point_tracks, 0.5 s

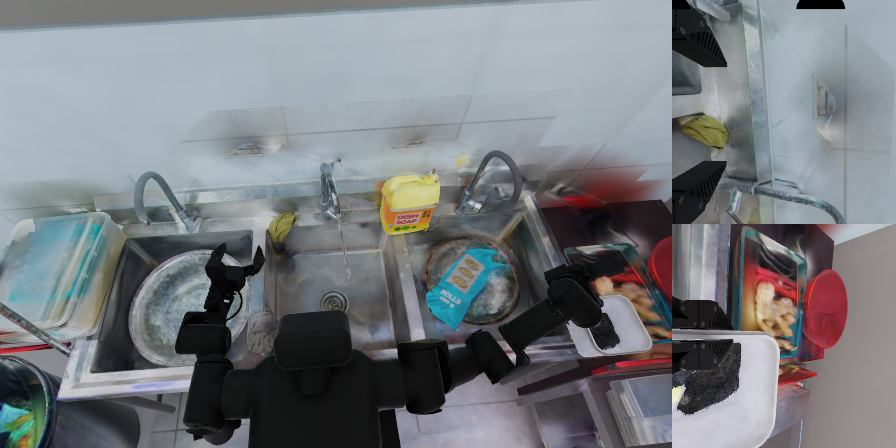R 825 240 1130, 73 36 58, 9 79 -61, 10. L -305 63 1177, 9 -68 73, 100 7 -5, 108. Camera 1254, -2 -54 -84
0: (583.8, 290.0, 1.061)
1: (593.7, 295.3, 1.140)
2: (598.8, 304.2, 1.121)
10: (232.9, 271.5, 1.090)
11: (262.8, 244.6, 1.173)
12: (224.7, 241.7, 1.180)

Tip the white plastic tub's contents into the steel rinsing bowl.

0: (535.3, 283.8, 1.073)
1: (547.3, 280.8, 1.157)
2: (551.9, 285.8, 1.146)
10: (233.1, 271.6, 1.089)
11: (263.0, 244.7, 1.173)
12: (224.9, 241.8, 1.180)
